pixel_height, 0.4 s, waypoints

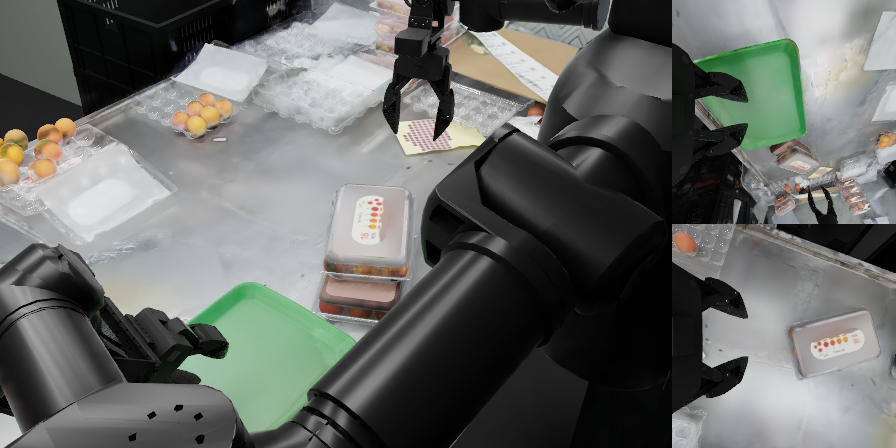R 146 720 1216, -5 99 -16, -94 0 34, 68. L -156 693 628, 31 76 57, 69 -59 41, 37. Camera 878, 0 61 80, 100 0 0

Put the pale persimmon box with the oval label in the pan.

R402145148501490500501 L287307190507525530517
